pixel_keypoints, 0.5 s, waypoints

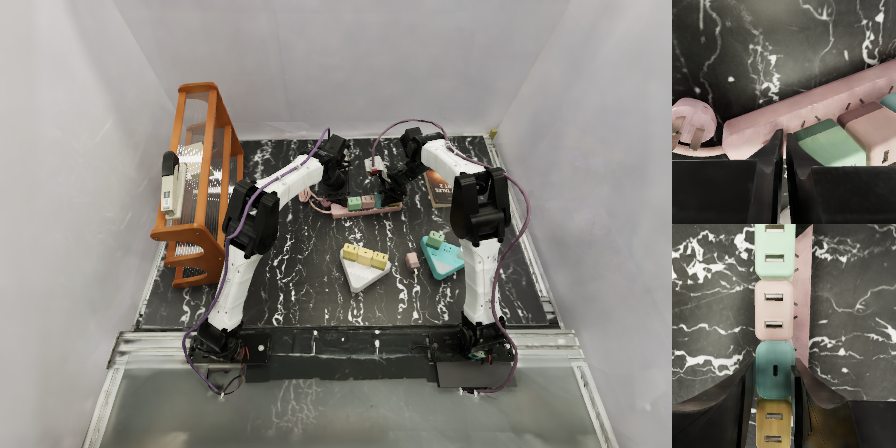R 142 -79 950, -67 45 59, -12 -85 51, 27. L 27 -71 972, 32 21 93, 95 -7 -31, 0. Camera 845, -3 -51 -86

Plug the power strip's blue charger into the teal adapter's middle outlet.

R580411440547449450546441436 L495459517509478514500479516
